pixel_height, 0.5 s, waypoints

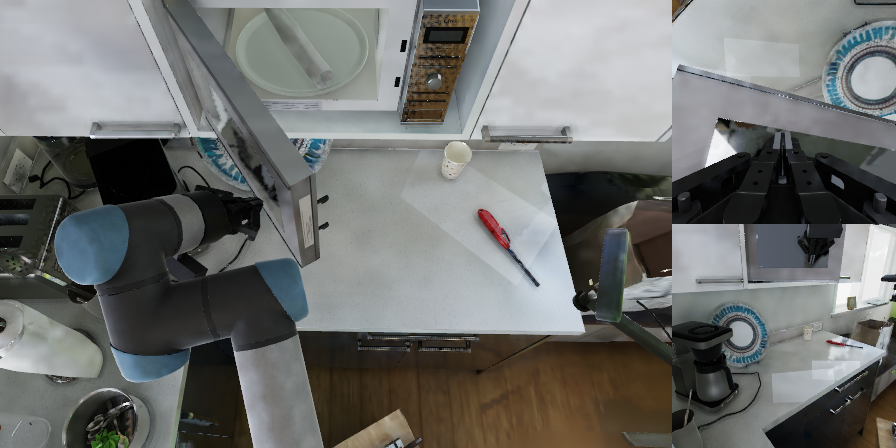R -134 607 345, 41 71 57, -81 0 58, 1. Camera 1220, 0 89 46, 100 0 0

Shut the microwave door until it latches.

R271197613500495500499
